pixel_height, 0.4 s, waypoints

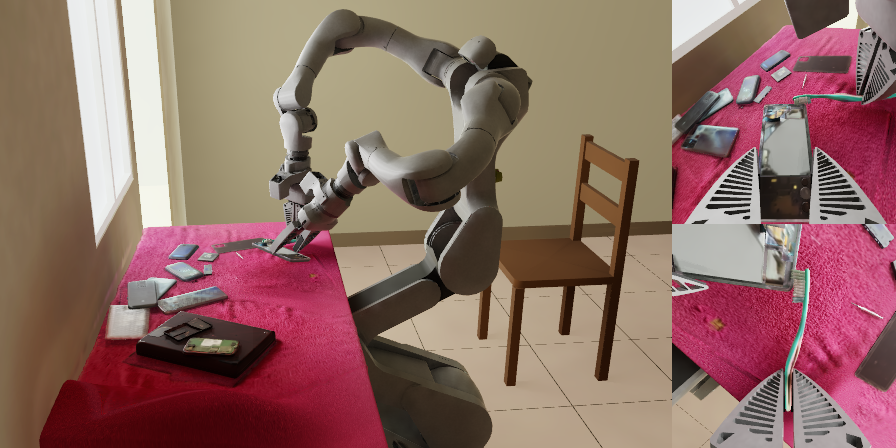R -111 744 1929, -3 100 9, -79 -8 60, 9. L -128 707 1760, -59 75 29, 67 26 69, 70. Camera 808, 0 34 94, 100 0 0

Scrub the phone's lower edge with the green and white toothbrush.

R287238072501500500491 L286248101500500500460
